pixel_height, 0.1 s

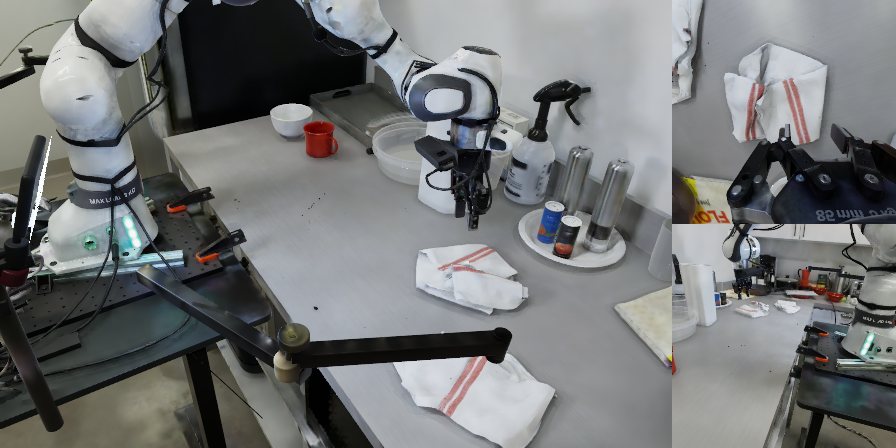R 272 633 930, 3 99 -14, -20 15 97, 60. Camera 740, 0 57 82, 100 0 0

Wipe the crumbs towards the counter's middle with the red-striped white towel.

R467235065500500500500
